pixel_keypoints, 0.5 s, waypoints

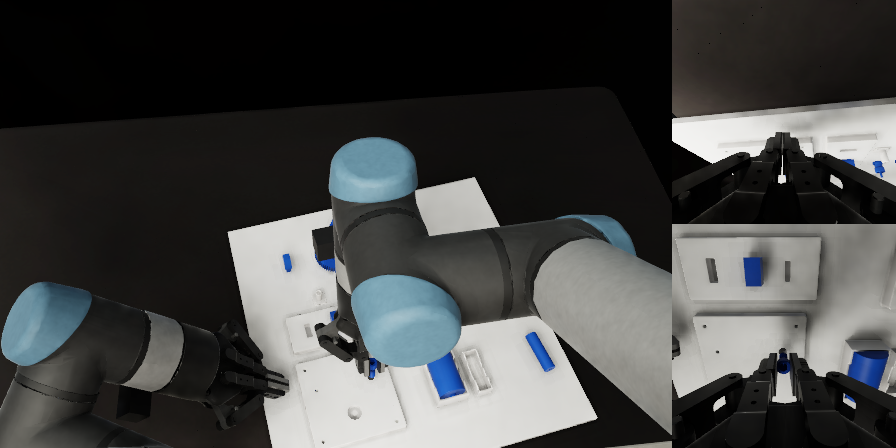R 43 161 738, 4 72 69, 96 -21 16, 12. L -76 193 744, 67 37 64, -9 -82 56, 1. Camera 755, 0 -57 -82

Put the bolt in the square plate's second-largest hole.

R535611506527709506543703504 L355706500437729498438749502
